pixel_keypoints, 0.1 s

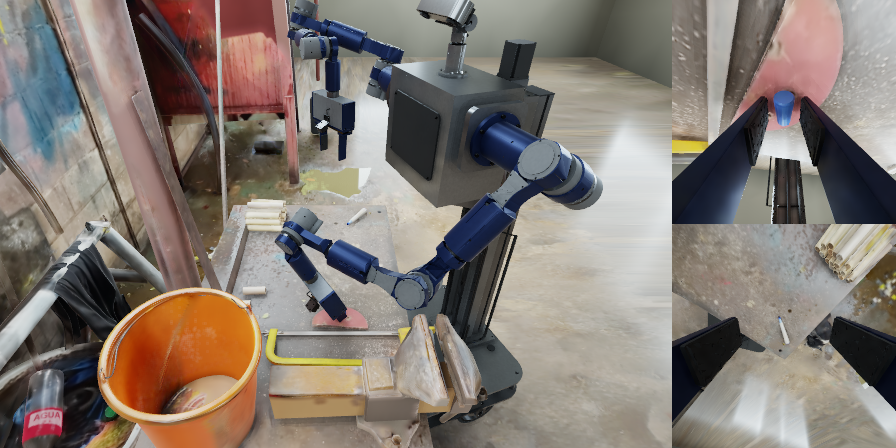R -10 -230 1258, 0 83 56, -61 -45 65, 85. L 4 234 1065, 36 63 69, -50 -49 71, 30. Camera 820, 0 -83 -56

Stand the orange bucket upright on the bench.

R497337502508401500487383504 L483586460495616461504631467
